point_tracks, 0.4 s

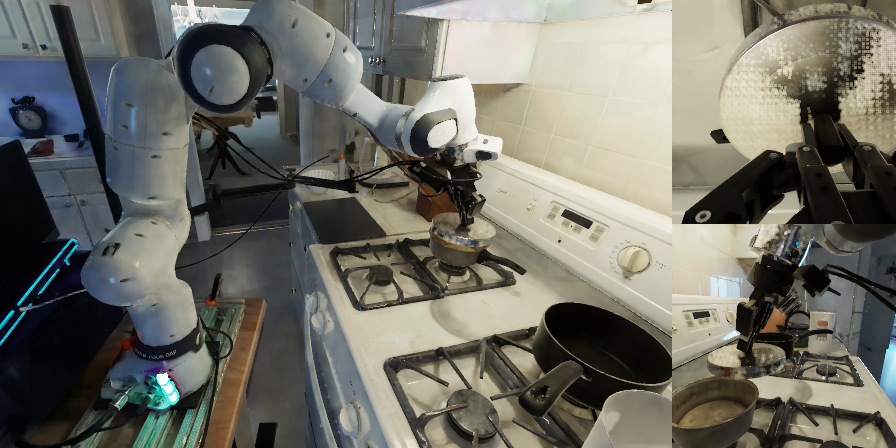R 327 -15 825, 32 79 52, -27 -45 85, 21. Camera 532, 1 -88 -47
0: (460.9, 176.2, 0.762)
1: (471.7, 221.5, 0.807)
2: (461.7, 214.5, 0.842)

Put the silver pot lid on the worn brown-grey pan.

0: (461.4, 171.6, 0.814)
1: (468.9, 212.6, 0.869)
2: (464.3, 209.5, 0.886)
